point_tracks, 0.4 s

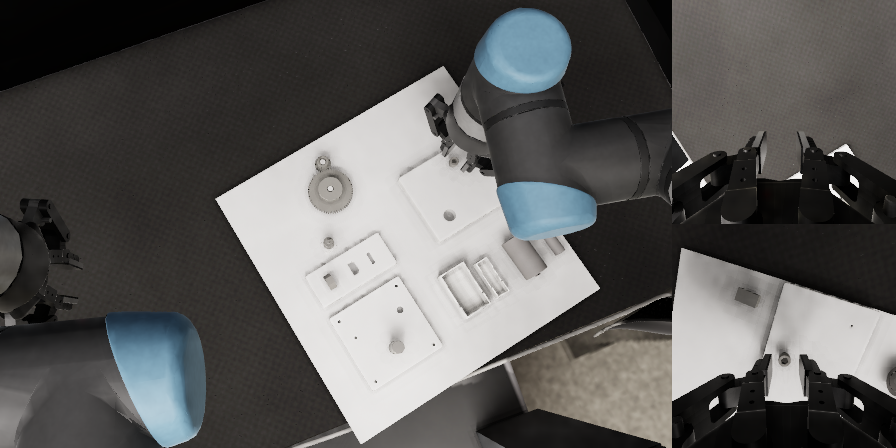R 164 -92 806, 0 20 98, 75 65 -14, 25. L -273 57 610, 0 21 98, 6 -98 21, 28. Camera 833, 0 -21 -98
0: (480.5, 120.9, 0.688)
1: (446.4, 143.4, 0.809)
2: (473.1, 165.2, 0.803)
10: (-2.0, 264.3, 0.492)
11: (67.0, 257.7, 0.615)
12: (59.8, 305.4, 0.605)

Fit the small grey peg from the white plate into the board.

0: (475.5, 127.2, 0.708)
1: (442.9, 148.2, 0.829)
2: (468.9, 169.6, 0.822)
10: (-1.9, 264.3, 0.492)
11: (67.0, 257.8, 0.615)
12: (59.8, 305.3, 0.605)
